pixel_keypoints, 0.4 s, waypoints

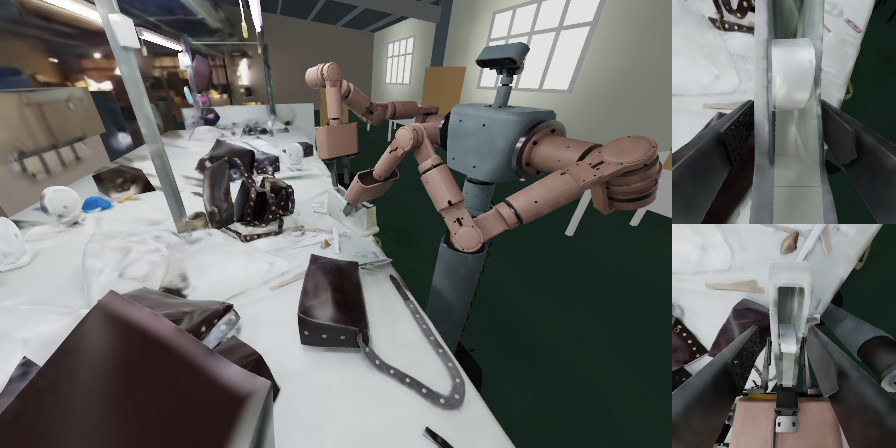R 18 -146 912, 9 92 38, 81 -29 51, 44. L 60 -50 909, -34 48 81, 80 -30 52, 57. Camera 652, -1 -88 -48

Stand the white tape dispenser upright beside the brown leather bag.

R502383500499440503511434497 L527488372509520362503528373
